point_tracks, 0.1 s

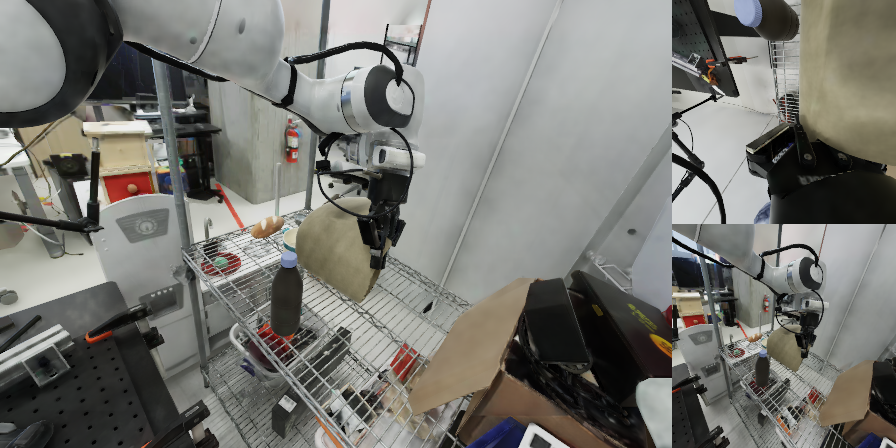R 79 72 537, -14 99 7, 64 4 77, 10. Camera 559, 13 -86 -49
0: (387.3, 199.0, 0.529)
1: (373.4, 262.5, 0.525)
2: (381.9, 261.4, 0.549)

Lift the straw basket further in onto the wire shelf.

0: (399.2, 221.7, 0.530)
1: (387.4, 285.1, 0.528)
2: (392.7, 283.9, 0.544)
